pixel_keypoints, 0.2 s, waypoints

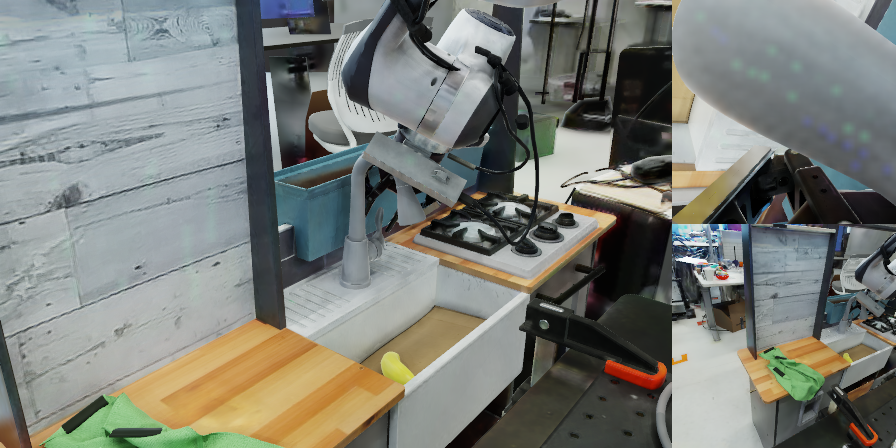R 66 -9 960, -34 68 65, -88 -48 4, 35. Camera 445, 0 -93 -38

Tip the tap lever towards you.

R577401500562500501528474501
